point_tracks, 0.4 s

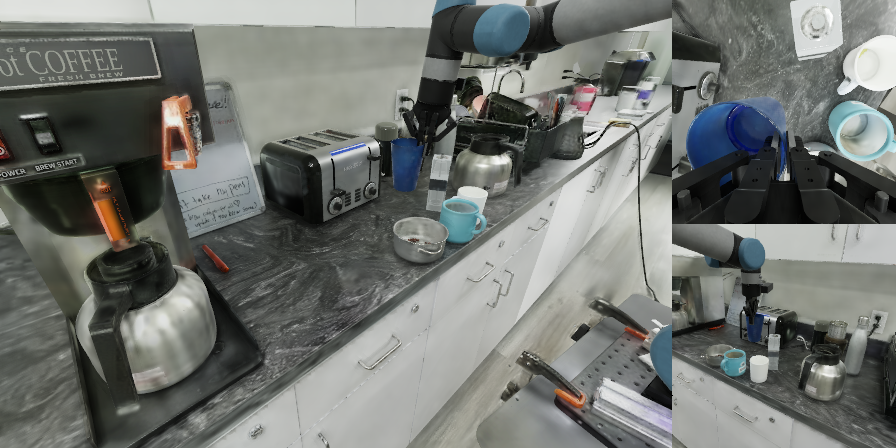R 209 -180 773, -7 85 52, 87 30 -38, 5. Camera 425, -2 -87 -49
0: (435.1, 95.6, 0.710)
1: (418.5, 147.5, 0.778)
2: (428.7, 149.8, 0.768)

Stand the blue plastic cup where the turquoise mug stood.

0: (435.6, 91.9, 0.706)
1: (419.4, 144.3, 0.774)
2: (427.7, 146.2, 0.767)
